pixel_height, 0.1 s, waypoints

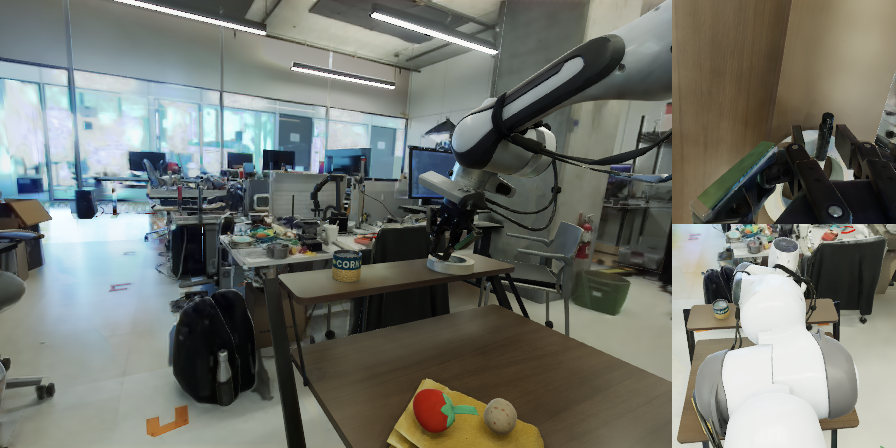R 256 187 750, -20 95 23, -58 -30 76, 34. Camera 371, 1 17 98, 100 -5 0

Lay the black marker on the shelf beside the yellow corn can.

R436255173502503501501
